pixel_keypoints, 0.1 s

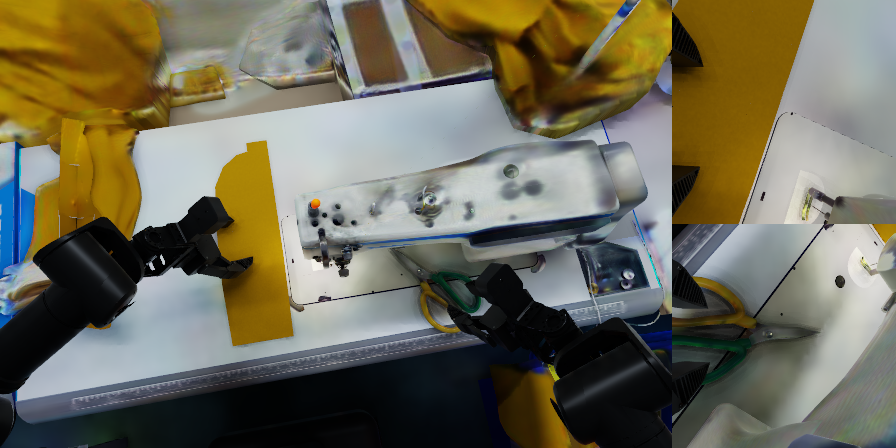R 224 134 893, -39 -10 92, 68 -70 21, 44. L -184 35 980, 51 -4 86, 49 84 -25, 79. Camera 955, 0 -29 -96

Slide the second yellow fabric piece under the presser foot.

R675641500614636499639592501 L360535505418563504394495506
